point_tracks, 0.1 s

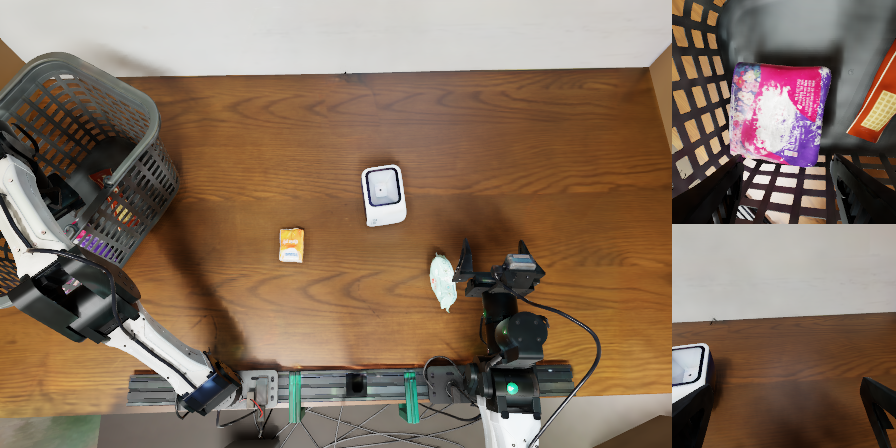R 288 40 787, 4 -91 40, 100 3 -3, 97. L -526 -2 806, -24 42 87, 61 -64 48, 57. Camera 944, 0 -32 -95
0: (500.1, 310.9, 0.738)
1: (460.6, 244.9, 0.789)
2: (524.8, 246.8, 0.785)
10: (33.3, 192.0, 0.701)
11: (75.3, 210.3, 0.825)
12: (38.0, 236.2, 0.788)

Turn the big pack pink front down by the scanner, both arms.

0: (500.1, 310.9, 0.738)
1: (460.7, 244.8, 0.788)
2: (524.8, 246.8, 0.784)
10: (35.6, 200.3, 0.712)
11: (77.3, 219.6, 0.834)
12: (39.2, 245.3, 0.796)
